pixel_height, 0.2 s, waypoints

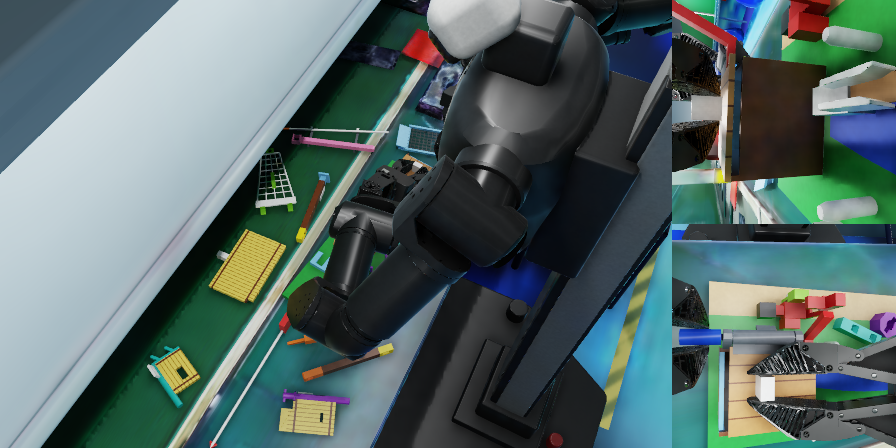R 253 1181 970, -21 92 -34, -83 1 56, 14. L 187 1173 951, 49 46 74, -83 -1 56, 20. Camera 1265, 0 83 56, 100 0 0

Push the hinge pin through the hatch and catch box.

R445164084500500501486 L418167092500500500489
